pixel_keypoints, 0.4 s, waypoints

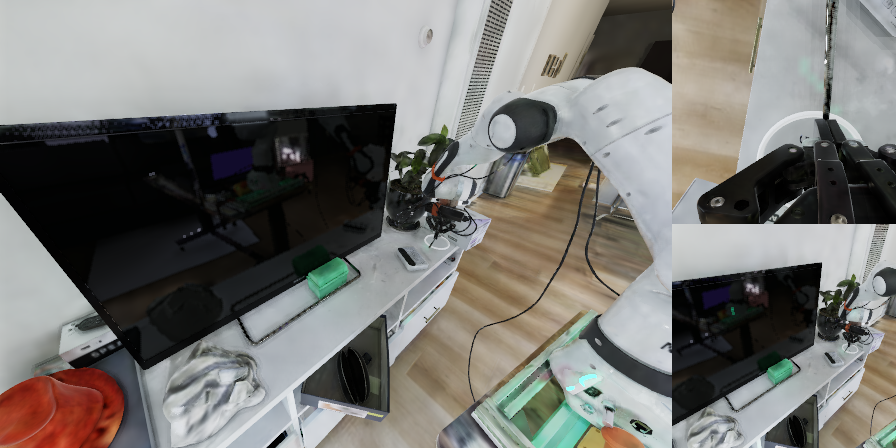R 467 57 1060, -5 87 50, -80 -33 50, 4. Camera 684, 2 -84 -54

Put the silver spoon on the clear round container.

R609484541602518541600517535
